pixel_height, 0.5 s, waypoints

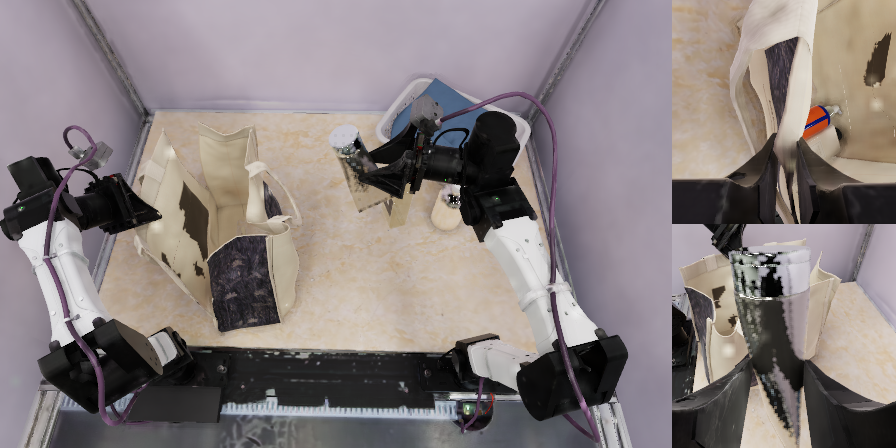R 48 577 431, -98 1 22, 22 1 98, 42. L -372 713 420, 39 64 66, 87 -48 -4, 12. Camera 965, -1 88 48, 100 1 0

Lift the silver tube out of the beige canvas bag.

R368165386499501500459 L152214252500501501527
